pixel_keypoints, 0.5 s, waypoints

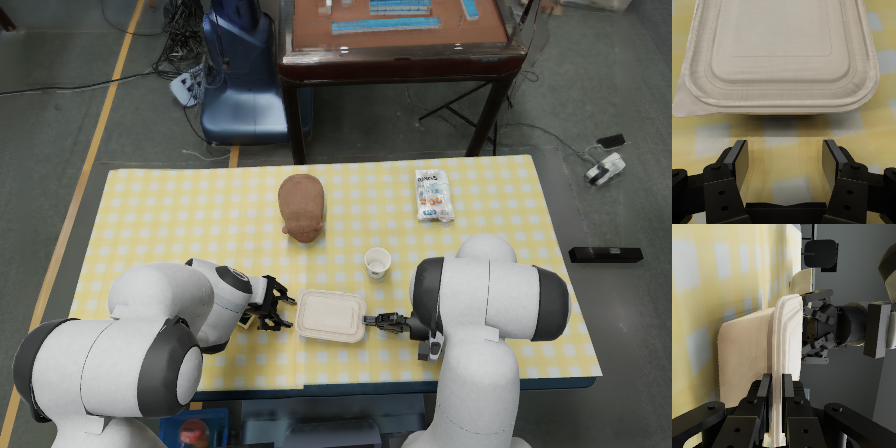R 89 257 1091, -98 -5 21, -16 -47 -87, 7. L -129 245 1131, 64 42 64, -12 88 -45, 51. Camera 1147, -1 -45 -89

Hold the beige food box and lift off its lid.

R579651499534646496533643502 L433615504464653504468616503
